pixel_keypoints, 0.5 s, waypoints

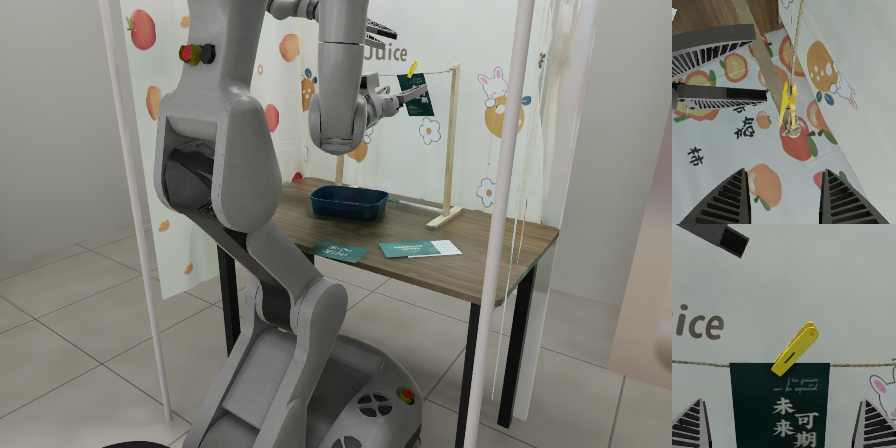R 208 -403 1413, 61 -48 62, 76 14 -64, 118. L 149 -539 1389, 82 48 -31, 57 -62 53, 59. Camera 516, 0 -94 -35

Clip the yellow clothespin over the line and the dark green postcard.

R543318488545300491588296486 L514198498555209499539229496
